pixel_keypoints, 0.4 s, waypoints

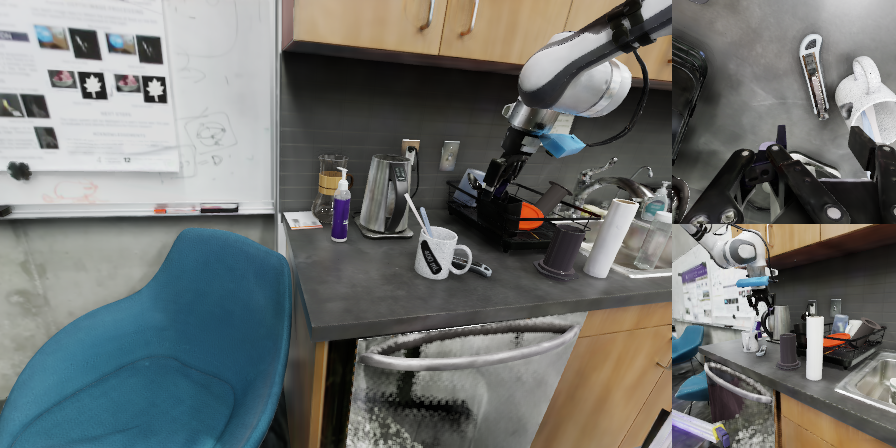R 380 -70 786, -20 83 52, -76 20 -61, 60. Camera 408, 7 -92 -38

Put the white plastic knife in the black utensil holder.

R642376508629443504615451505
